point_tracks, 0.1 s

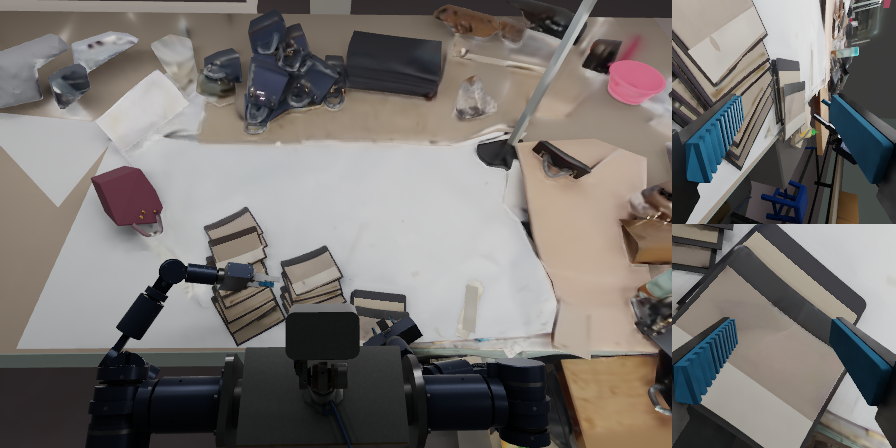R 148 321 1282, -9 -9 99, 86 -52 4, 58. L -203 186 1303, 91 16 39, 42 -39 -82, 53. Camera 1350, 2 -55 -84
0: (391.7, 339.7, 1.163)
1: (372.4, 332.1, 1.281)
2: (393.5, 319.1, 1.283)
10: (235.2, 277.9, 1.256)
11: (276.1, 278.8, 1.273)
12: (269.4, 285.0, 1.333)

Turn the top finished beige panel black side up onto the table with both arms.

0: (393.4, 360.3, 1.148)
1: (375.0, 344.6, 1.266)
2: (392.4, 329.3, 1.258)
10: (246.4, 286.9, 1.274)
11: (285.7, 284.7, 1.265)
12: (283.9, 293.2, 1.324)
